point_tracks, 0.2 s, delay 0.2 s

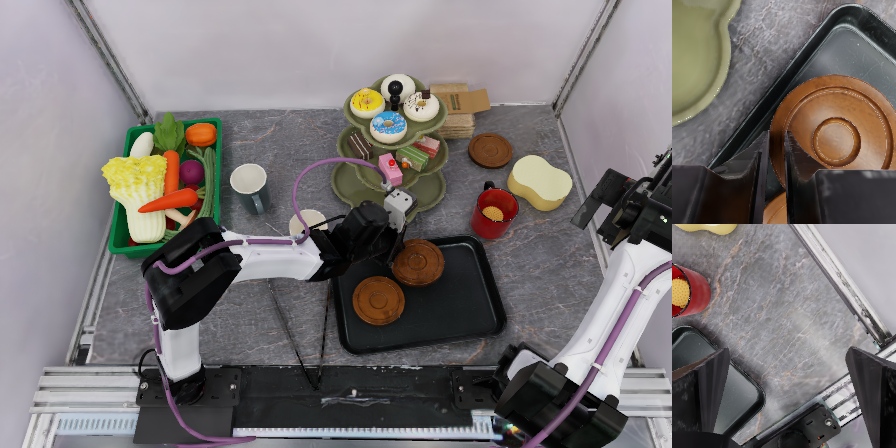R 466 17 760, 42 -9 90, 80 50 -33, 92. L 133 41 963, 68 -20 71, 69 52 -51, 11. Camera 940, -5 -50 -86
0: (627.0, 243.9, 0.652)
1: (583.2, 217.7, 0.778)
2: (650.7, 252.0, 0.742)
10: (363.0, 257.3, 0.878)
11: (404.8, 247.2, 0.955)
12: (393.7, 239.4, 0.970)

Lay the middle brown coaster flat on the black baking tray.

0: (627.0, 243.9, 0.652)
1: (583.0, 217.6, 0.778)
2: (650.8, 252.1, 0.741)
10: (382.9, 263.0, 0.872)
11: (426.4, 255.8, 0.943)
12: (419.9, 249.6, 0.954)
